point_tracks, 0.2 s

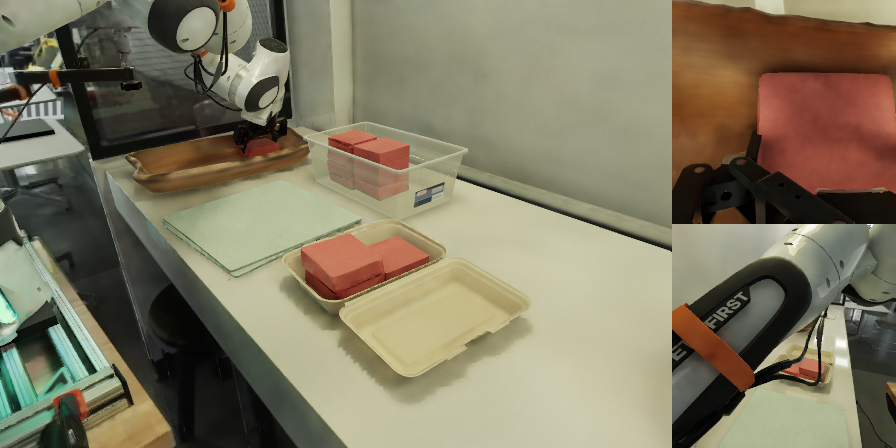R -223 -216 1313, -24 57 79, 86 -27 44, 88. Camera 409, -5 -89 -45
0: (263.1, 117.6, 1.218)
1: (240.7, 152.6, 1.289)
2: (275.7, 145.3, 1.337)

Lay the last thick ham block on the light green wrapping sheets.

0: (263.0, 117.5, 1.218)
1: (247.3, 151.1, 1.298)
2: (269.4, 146.5, 1.328)
